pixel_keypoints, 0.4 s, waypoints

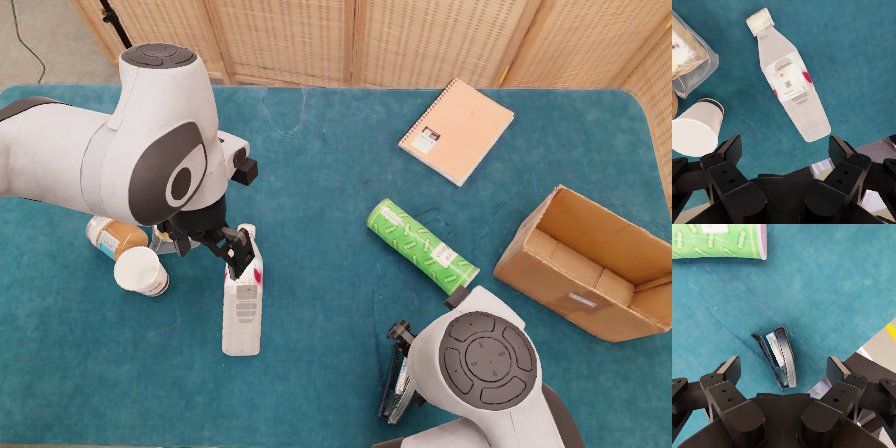R 130 199 650, 7 31 95, 73 64 -26, 85. L -186 55 693, -6 66 75, 90 36 -25, 85. Camera 823, 0 -38 -93

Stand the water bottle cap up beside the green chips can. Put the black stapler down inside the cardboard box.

R583731600540708574604752593 L391460625435544618371547579
